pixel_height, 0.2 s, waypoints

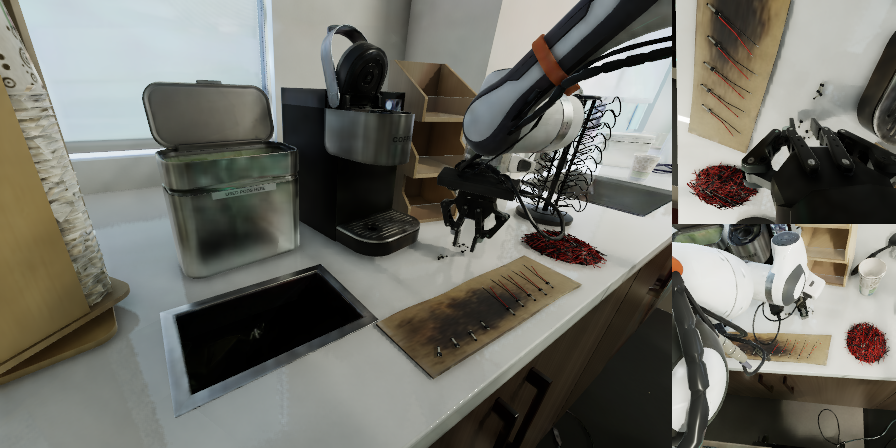R 302 306 583, 1 100 0, -79 1 62, 35. Camera 331, 2 42 91, 100 -4 0

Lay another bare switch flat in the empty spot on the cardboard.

R465243026500500500501
